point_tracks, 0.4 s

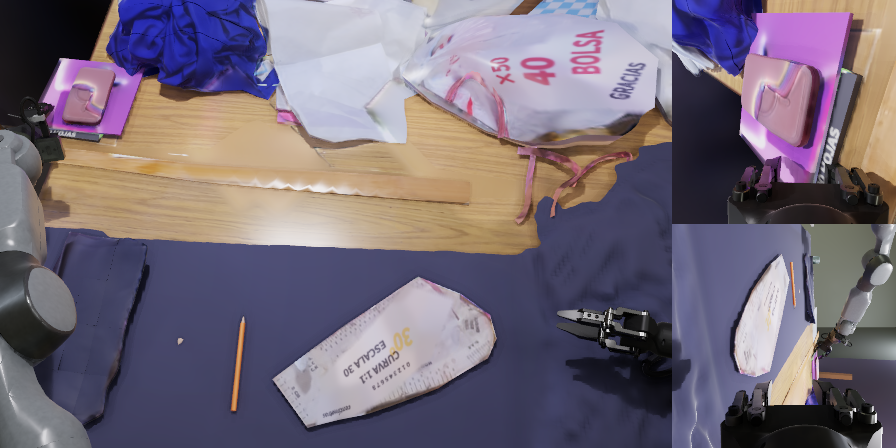R 345 146 904, -91 -14 40, -29 -50 -82, 49. L -571 -215 1218, -13 -43 89, 9 89 44, 45. Camera 1003, 0 -44 -90
0: (654.1, 337.5, 0.857)
1: (564.4, 328.9, 0.933)
2: (565.6, 312.0, 0.876)
10: (35.6, 136.1, 1.111)
11: (59.2, 133.6, 1.232)
12: (49.6, 102.5, 1.203)

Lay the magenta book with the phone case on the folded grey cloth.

0: (654.2, 337.5, 0.856)
1: (564.5, 329.1, 0.933)
2: (565.7, 311.9, 0.876)
10: (35.5, 135.7, 1.110)
11: (58.8, 132.1, 1.231)
12: (49.8, 103.1, 1.204)
